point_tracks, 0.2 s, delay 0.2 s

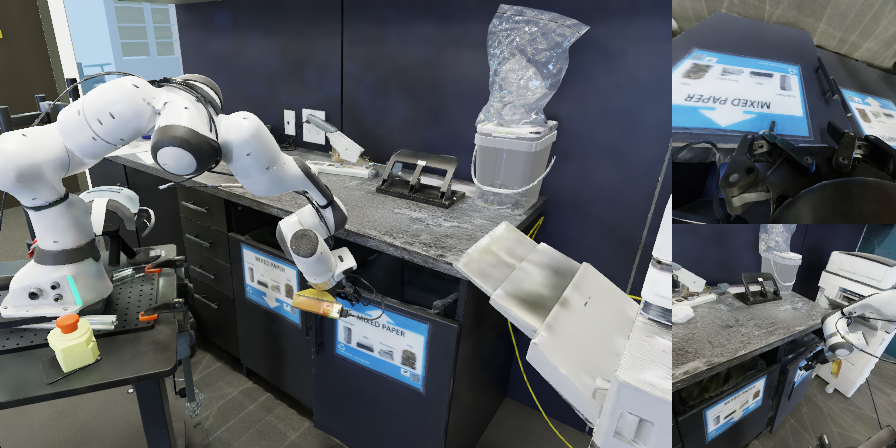R 10 220 1294, 25 52 82, -91 -16 37, 88. Camera 493, 0 -92 -39
0: (328.8, 282.9, 1.196)
1: (356.7, 304.0, 1.274)
2: (322.7, 295.9, 1.314)

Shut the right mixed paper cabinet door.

0: (335.6, 280.2, 1.215)
1: (363.7, 301.8, 1.290)
2: (330.8, 292.7, 1.335)
